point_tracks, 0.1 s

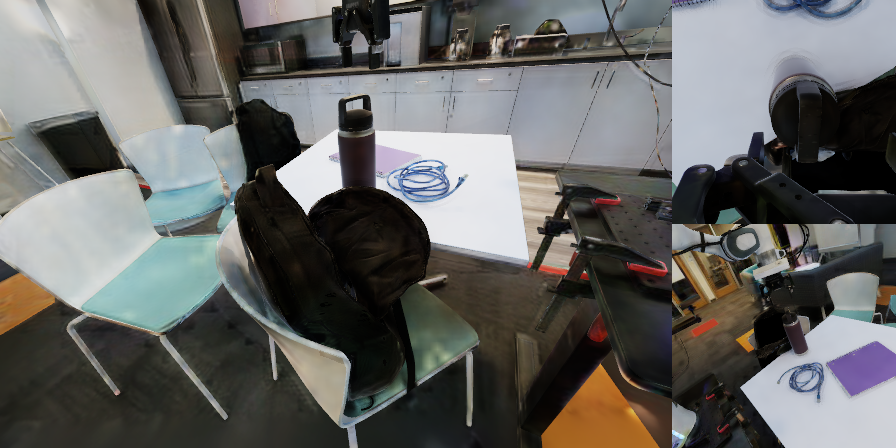R 48 -312 544, 9 81 58, 52 46 -72, 88. Camera 378, -10 -82 -56
0: (357.3, -9.4, 0.474)
1: (345.5, 67.7, 0.583)
2: (377.0, 70.2, 0.505)

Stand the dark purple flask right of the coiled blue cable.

0: (352.5, -9.4, 0.477)
1: (341.4, 68.1, 0.584)
2: (373.6, 69.1, 0.506)
